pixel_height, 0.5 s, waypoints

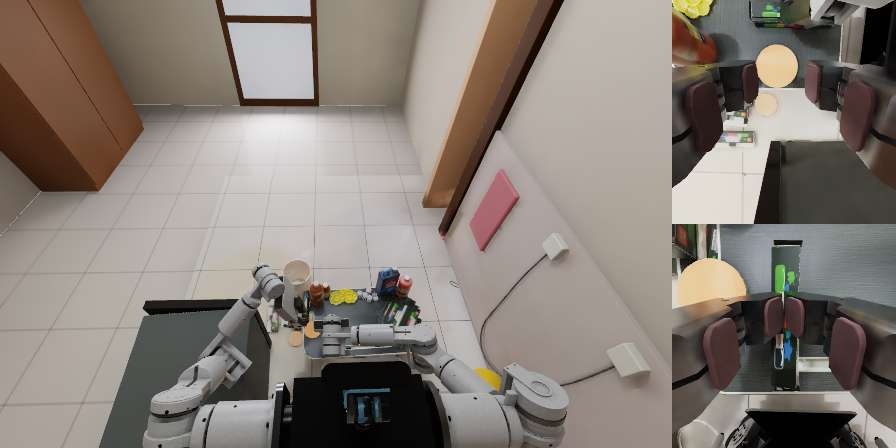R 1 1487 572, 0 96 29, 100 -1 3, 18. L -133 1352 573, 28 96 2, 6 1 -100, 57. Camera 1549, 1 76 65, 100 -2 0

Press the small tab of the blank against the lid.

R331330058500500500501 L303319196499500500499
